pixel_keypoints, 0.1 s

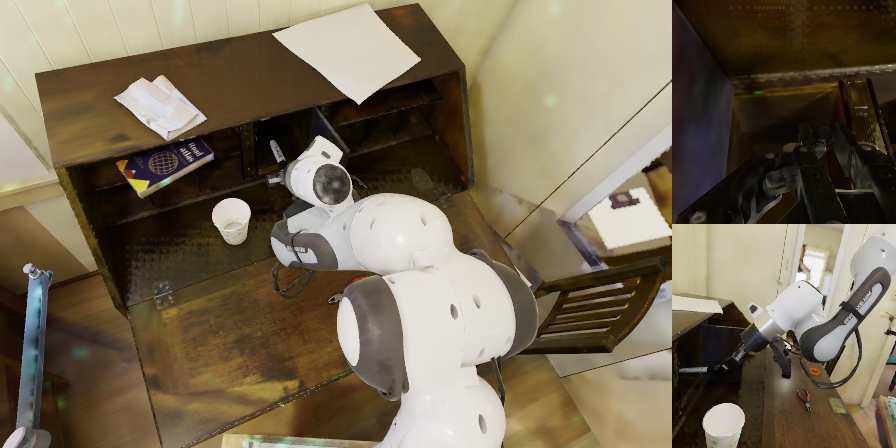R -117 -124 1060, -32 -17 93, -93 23 -28, 22. Camera 1017, 13 -47 -88

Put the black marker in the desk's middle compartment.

R464429581451412560444415565
